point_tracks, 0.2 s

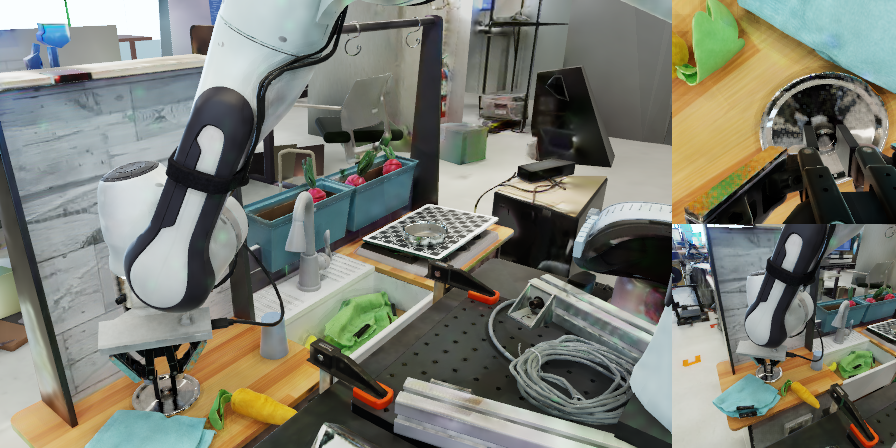R -253 241 820, -1 89 45, -96 12 -25, 17. Camera 554, 0 -92 -38
0: (154.5, 320.6, 0.766)
1: (178.5, 384.2, 0.824)
2: (152.6, 389.0, 0.815)

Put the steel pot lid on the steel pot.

0: (156.2, 322.0, 0.768)
1: (173.4, 386.7, 0.824)
2: (159.3, 389.2, 0.819)
